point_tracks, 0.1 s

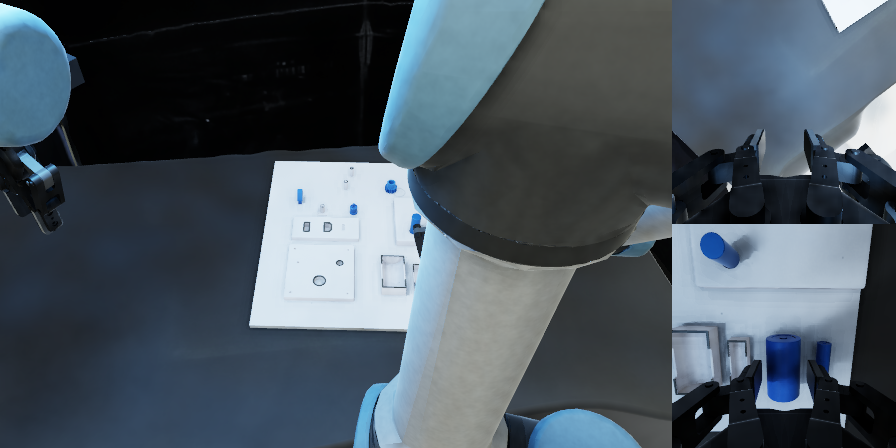R 181 68 863, -1 69 72, 100 1 0, 41. L -318 -17 578, -3 68 73, 82 43 -37, 36. Camera 723, 0 -68 -73
0: (464.0, 213.5, 0.776)
1: (431.3, 266.7, 0.864)
2: (470.0, 267.3, 0.863)
10: (-16.0, 114.2, 0.490)
11: (51.3, 219.6, 0.567)
12: (18.4, 197.5, 0.588)

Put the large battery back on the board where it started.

0: (466.0, 204.9, 0.764)
1: (432.6, 259.4, 0.852)
2: (471.8, 260.0, 0.851)
10: (-16.0, 114.2, 0.490)
11: (51.3, 219.6, 0.567)
12: (18.5, 197.5, 0.588)
